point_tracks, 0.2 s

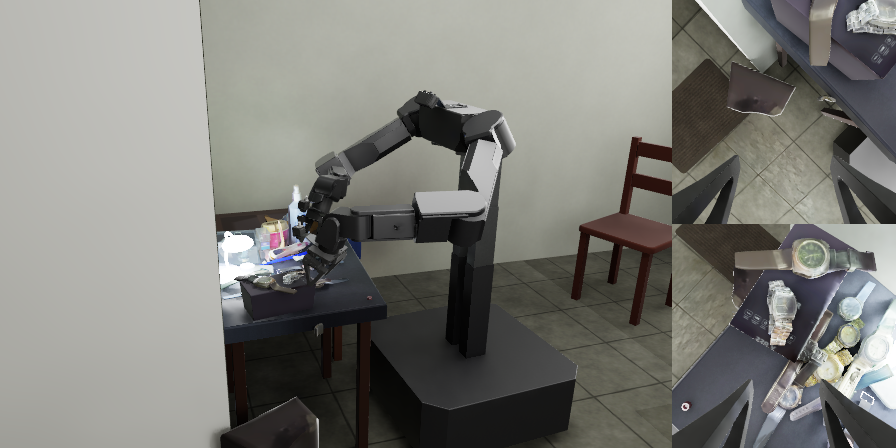R -79 50 1782, -32 94 -7, -83 -24 50, 52. L -46 134 1547, -30 83 47, 46 -31 83, 71. Camera 832, 0 -94 -34
0: (322.6, 202.6, 1.790)
1: (319.3, 244.0, 1.764)
2: (299.8, 237.7, 1.800)
10: (332.0, 237.9, 1.490)
11: (326.4, 269.6, 1.585)
12: (309.1, 283.0, 1.509)

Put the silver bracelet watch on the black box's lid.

0: (323.6, 203.3, 1.794)
1: (320.8, 244.7, 1.767)
2: (300.8, 238.4, 1.804)
10: (331.9, 237.8, 1.490)
11: (326.4, 269.5, 1.585)
12: (309.1, 282.9, 1.508)
